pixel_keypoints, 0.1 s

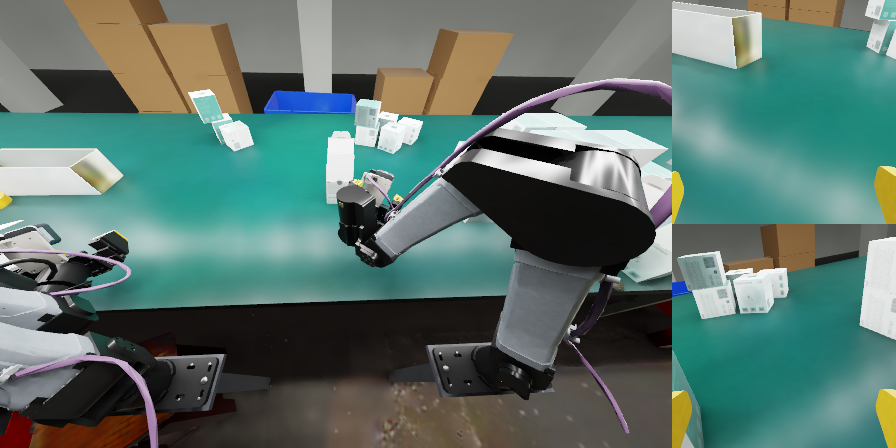R 117 -91 521, 47 -64 61, 88 42 -23, 92. L -574 48 430, -48 -57 67, 87 -41 27, 92. Camera 466, 2 -65 -76

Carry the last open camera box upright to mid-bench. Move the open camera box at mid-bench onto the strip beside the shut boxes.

R512500531511452541550470525 L192609455255524462182559436
